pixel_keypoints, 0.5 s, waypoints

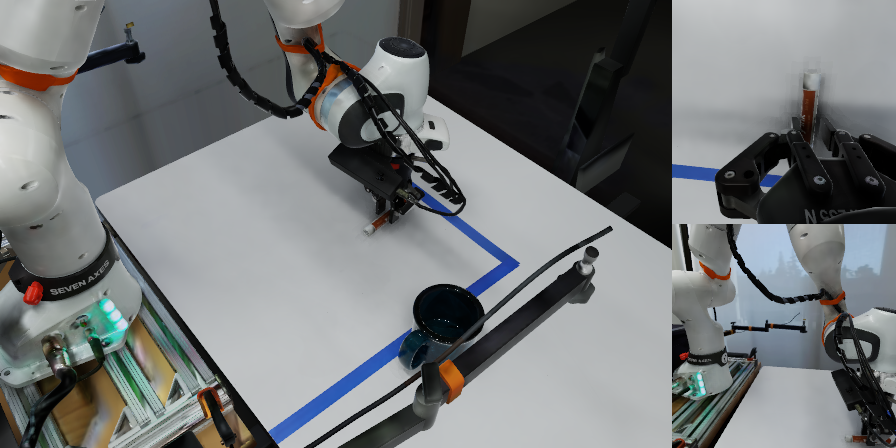R 96 -22 1095, 0 68 73, -72 -51 47, 30. Camera 804, 0 -68 -73

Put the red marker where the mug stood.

R560413504565495503543473505
